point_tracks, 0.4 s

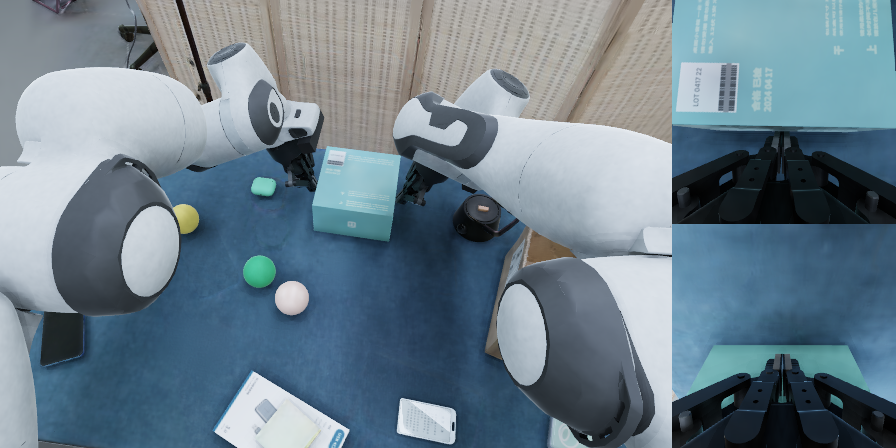R 142 -57 903, -35 46 81, -17 82 -54, 1. L -52 -86 923, 37 56 74, -17 82 -54, 1. Camera 785, -1 -55 -84
0: (434.5, 163.9, 0.805)
1: (404.1, 192.8, 0.909)
2: (403.3, 200.9, 0.897)
10: (286.4, 144.8, 0.835)
11: (311.0, 187.8, 0.917)
12: (313.0, 180.0, 0.929)

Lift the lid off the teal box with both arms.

0: (429.3, 159.0, 0.797)
1: (398.9, 188.9, 0.900)
2: (398.0, 196.5, 0.889)
10: (291.4, 141.4, 0.824)
11: (316.2, 184.9, 0.907)
12: (318.0, 177.7, 0.918)
